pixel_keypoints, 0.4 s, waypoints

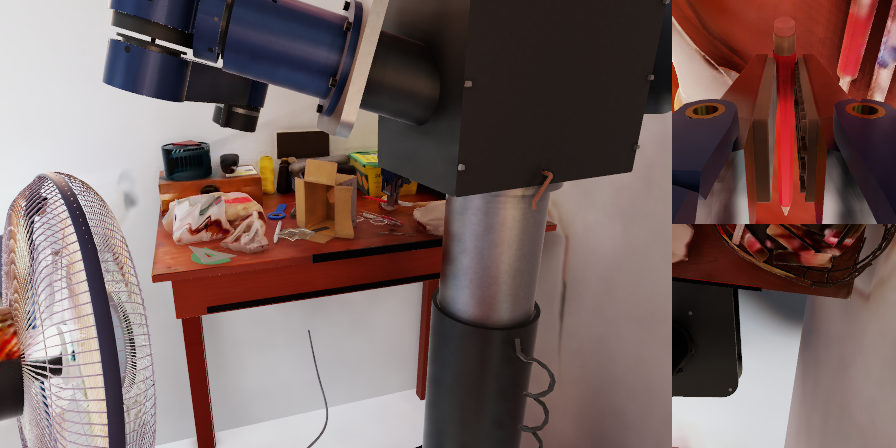R 464 -253 1149, -1 94 34, 91 -13 38, 75. L 147 -64 1226, -1 67 74, -64 57 -52, 7. Camera 405, 0 -94 -33

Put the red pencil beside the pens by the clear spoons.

R697267500675346500704343500 L562422510555476511560471508
